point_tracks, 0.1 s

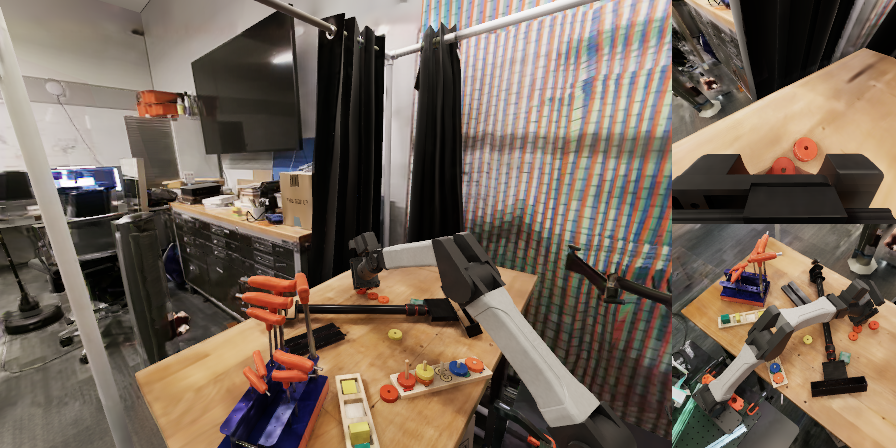R 88 225 941, -15 37 92, 98 -6 18, 32. Camera 470, -2 -97 -24
0: (370.5, 283.5, 0.830)
1: (354.2, 289.9, 0.936)
2: (368.6, 288.4, 0.945)

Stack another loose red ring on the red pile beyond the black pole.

0: (370.7, 283.9, 0.829)
1: (355.8, 290.8, 0.935)
2: (367.8, 289.4, 0.943)
